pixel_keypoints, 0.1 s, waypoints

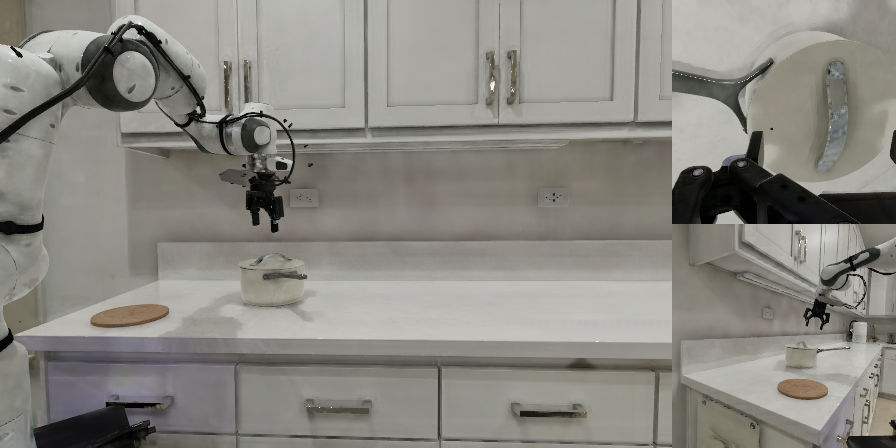R -208 14 1087, -1 96 26, -71 -19 67, 87. Camera 295, -1 -100 -5

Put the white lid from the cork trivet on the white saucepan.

done
